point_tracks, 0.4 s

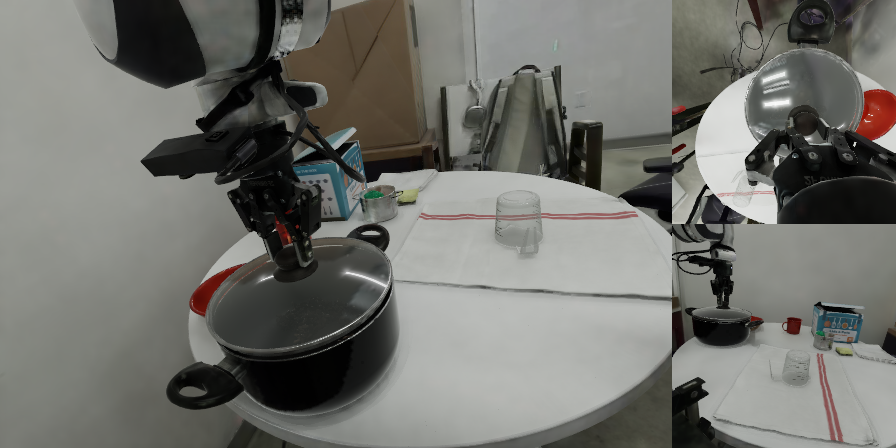R -58 39 450, 21 90 39, -82 -6 58, 46. Camera 362, -22 -89 -39
0: (263.1, 164.4, 0.403)
1: (310.6, 257.2, 0.431)
2: (272.6, 251.8, 0.469)

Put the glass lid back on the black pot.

0: (265.2, 166.2, 0.402)
1: (300.3, 257.2, 0.442)
2: (285.8, 255.2, 0.456)
